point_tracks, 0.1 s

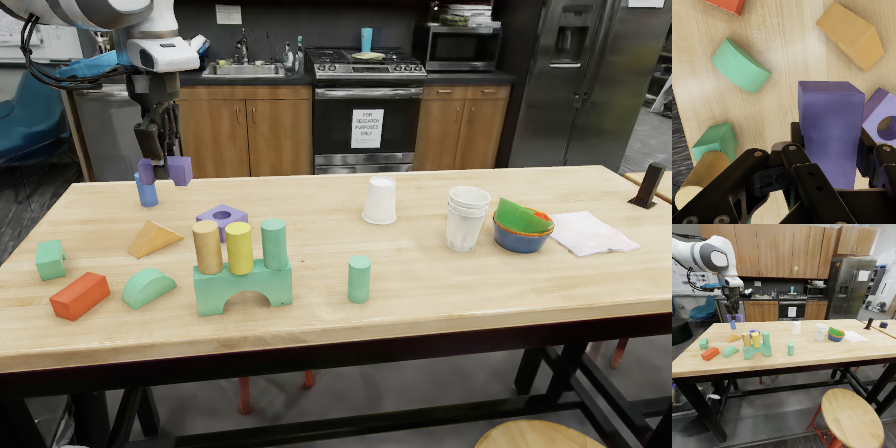R -284 -95 732, -5 87 50, -2 -50 87, 37. Camera 487, 3 -87 -50
0: (154.4, 94.0, 0.673)
1: (159.7, 173.8, 0.708)
2: (170.4, 160.6, 0.757)

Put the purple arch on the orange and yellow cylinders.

0: (165.6, 94.3, 0.634)
1: (176.3, 174.0, 0.685)
2: (178.4, 169.0, 0.702)
